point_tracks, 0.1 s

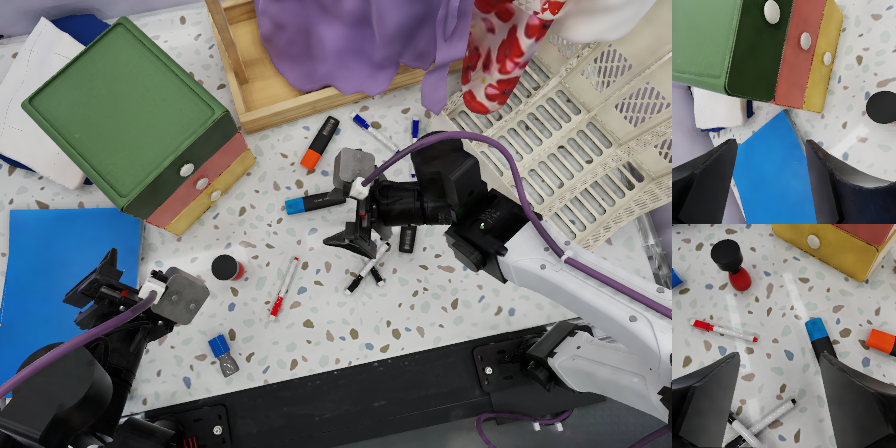R -9 -10 642, -93 3 37, 8 -95 30, 69. L -243 52 538, 6 -79 61, 71 47 53, 57. Camera 758, 0 -18 -98
0: (411.9, 213.2, 0.598)
1: (327.3, 246.3, 0.629)
2: (332.6, 188.5, 0.655)
10: (97.5, 363.1, 0.465)
11: (165.3, 279.2, 0.559)
12: (105.2, 252.8, 0.518)

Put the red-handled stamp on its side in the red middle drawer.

0: (377.8, 209.1, 0.612)
1: (302.2, 257.1, 0.632)
2: (293.6, 198.6, 0.652)
10: (106.1, 352.3, 0.468)
11: (170.7, 274.8, 0.567)
12: (124.6, 242.9, 0.521)
